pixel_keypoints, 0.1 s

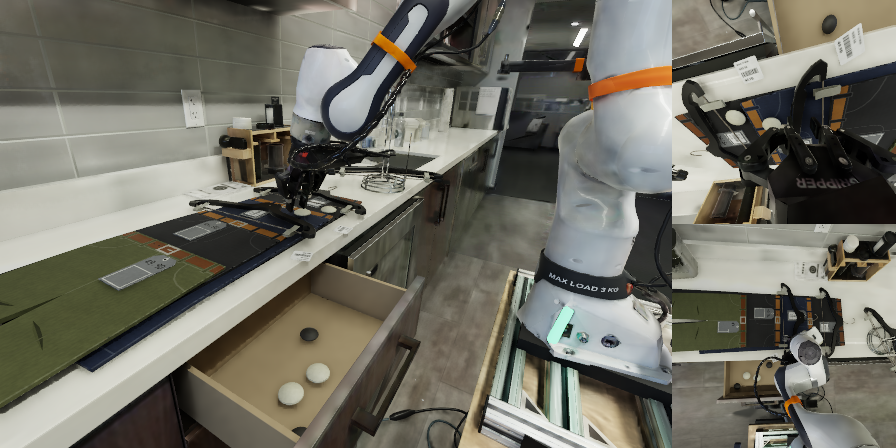R -94 -47 784, -22 82 53, -70 24 -67, 36. Camera 523, 3 -93 -37

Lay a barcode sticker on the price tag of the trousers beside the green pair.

R475387481474454479458460484
